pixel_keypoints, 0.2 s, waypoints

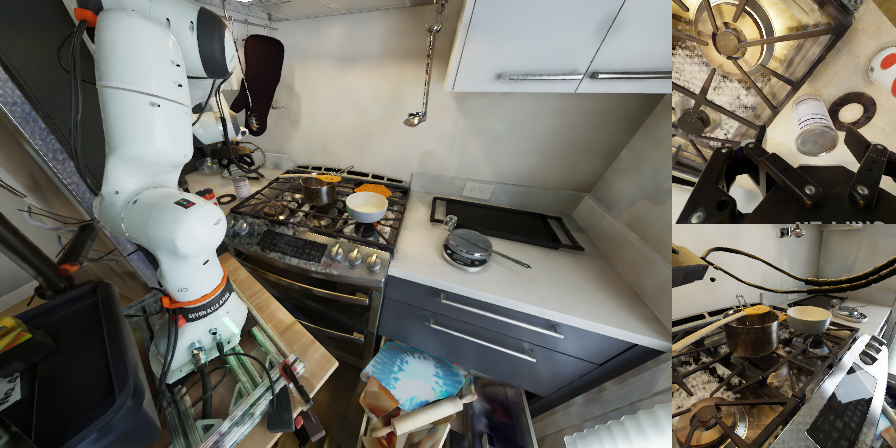R -454 -239 1016, -2 64 76, -98 14 -15, 89. Camera 570, -2 -81 -59

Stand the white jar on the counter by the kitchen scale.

R397394529417425527393428523
